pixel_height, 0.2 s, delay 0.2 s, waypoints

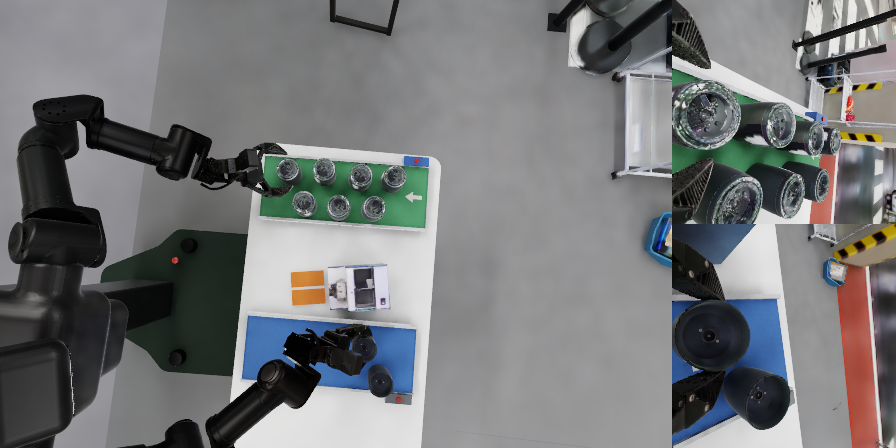R 85 1174 -265, 68 71 -17, -24 0 -97, 69. L -132 1183 252, 81 57 13, 17 -1 -99, 94. Camera 1283, -1 100 8, 100 1 0

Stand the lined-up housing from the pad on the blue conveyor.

R373348099500500500525 L295170098500500500454
